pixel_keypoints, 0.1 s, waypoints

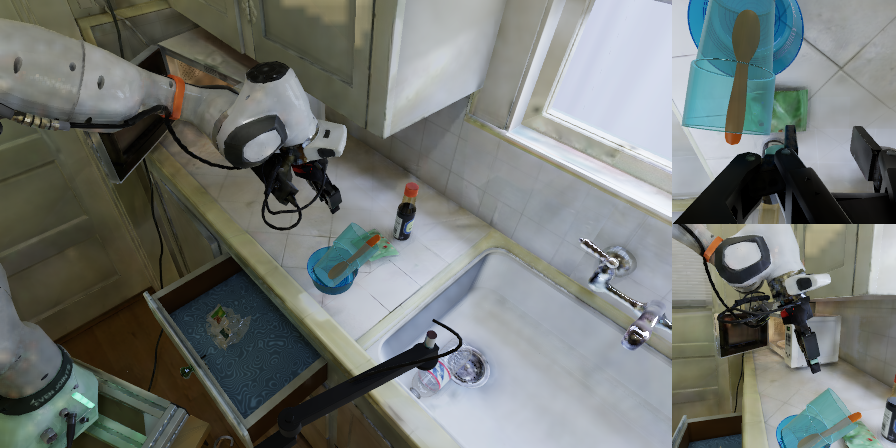R -16 -48 952, 28 57 77, -53 -58 62, 45. Camera 827, 1 -70 -72

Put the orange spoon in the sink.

R509409464531477473511448474
